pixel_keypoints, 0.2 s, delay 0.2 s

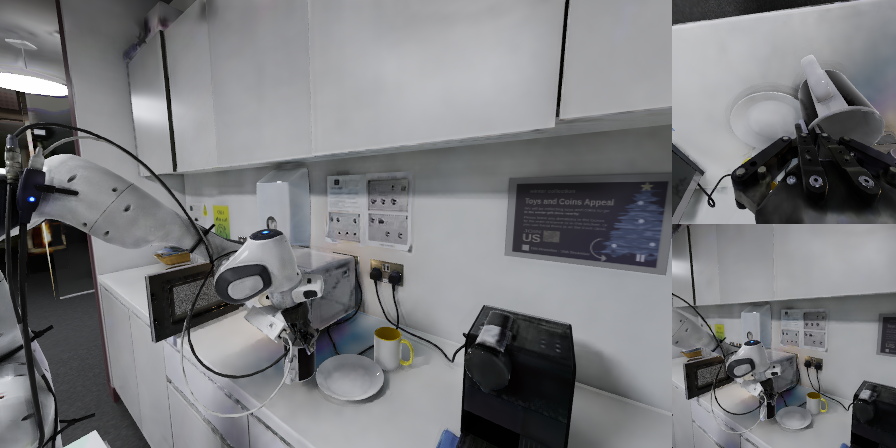R -73 326 728, 24 90 37, -71 -10 70, 7. Camera 541, -2 -99 -13

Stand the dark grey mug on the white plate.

R488617500504675491501669487
